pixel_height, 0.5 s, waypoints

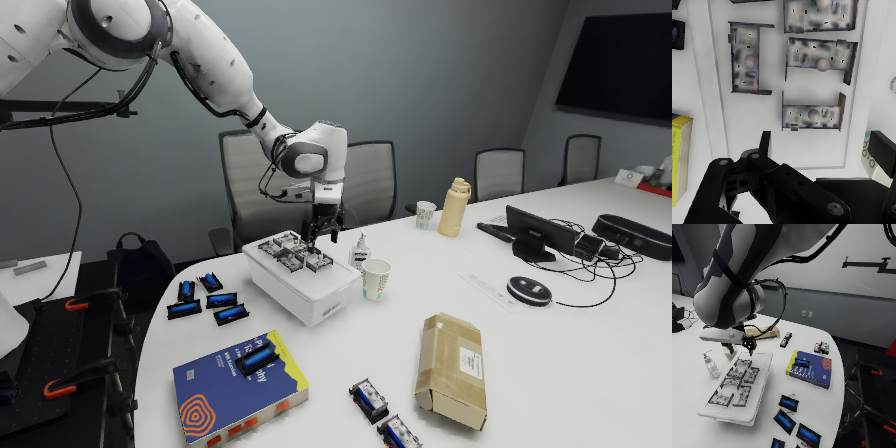R 1 479 804, 0 100 0, 68 0 74, 88. Camera 664, 4 45 89, 100 -8 0

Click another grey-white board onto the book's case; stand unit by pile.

R323261135500503501500
